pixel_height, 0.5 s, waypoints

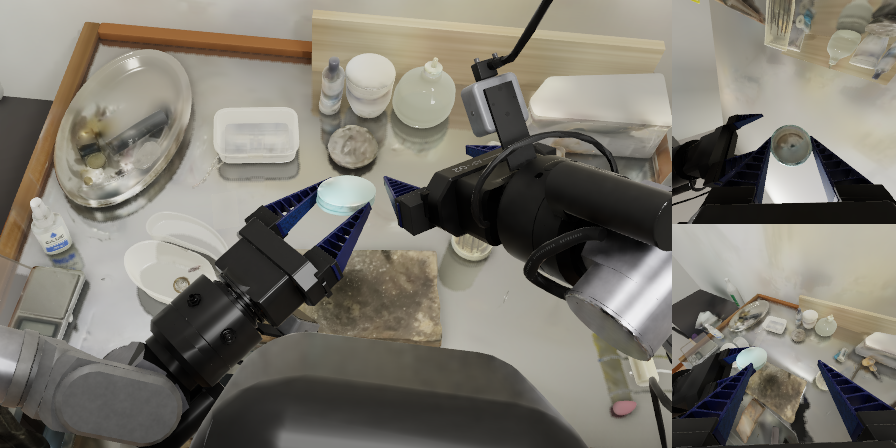R 112 595 449, -44 52 73, 88 8 48, 95. L 29 651 444, 71 -13 69, -63 30 72, 58. Camera 851, 3 84 54, 100 -3 0

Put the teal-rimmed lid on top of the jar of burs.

R422161259495495499494 L376190213513514500493
